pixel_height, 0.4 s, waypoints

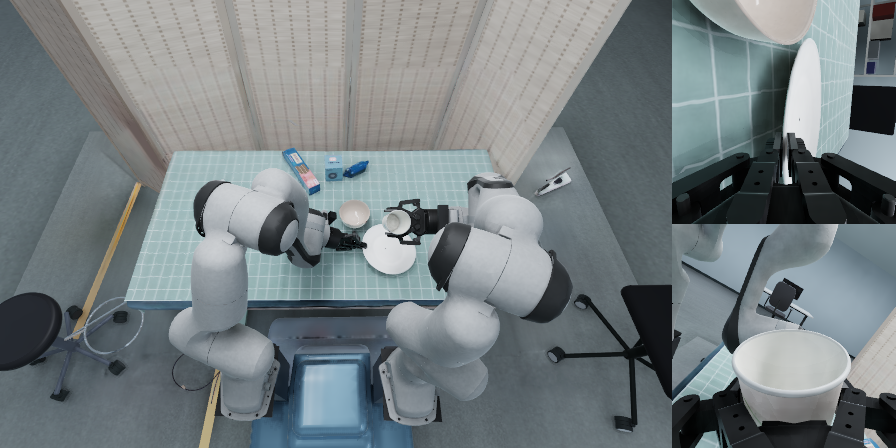R 160 894 532, -100 8 3, -1 -50 87, 60. L 97 1140 579, 86 51 2, 51 -86 1, 4. Camera 1188, 0 86 51, 100 0 0

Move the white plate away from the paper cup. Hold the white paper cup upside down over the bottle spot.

R391224304504496501501 L362247032499500507496
